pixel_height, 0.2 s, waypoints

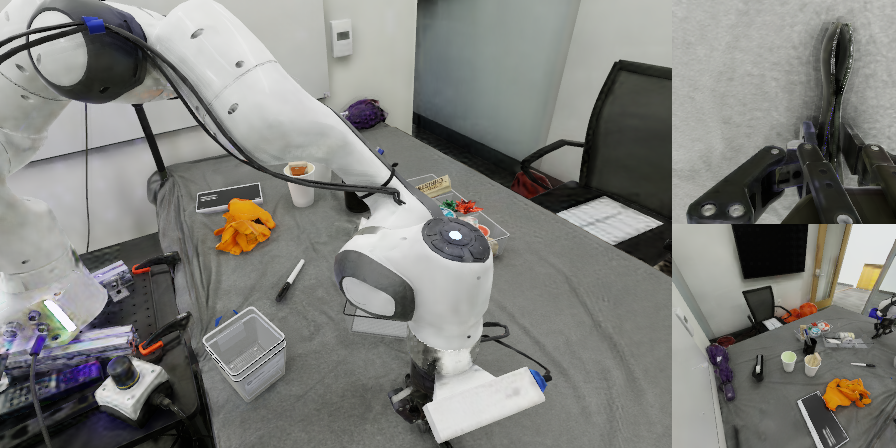R 104 595 334, 0 100 0, -96 0 -29, 20. Camera 610, -4 56 82, 100 7 0

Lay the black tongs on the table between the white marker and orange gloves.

R427401051500502501480
